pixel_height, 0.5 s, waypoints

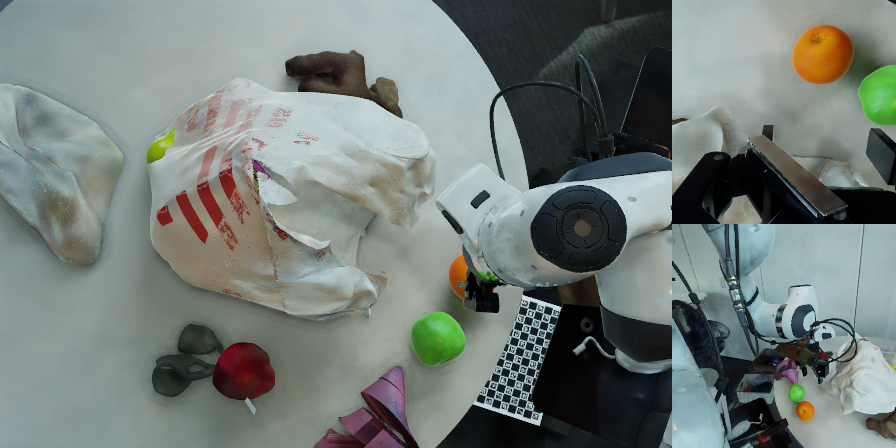R 170 853 113, -6 100 7, -6 7 -100, 71. Camera 1045, 0 98 18, 100 0 0

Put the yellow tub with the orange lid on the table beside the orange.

R334197213509462503501
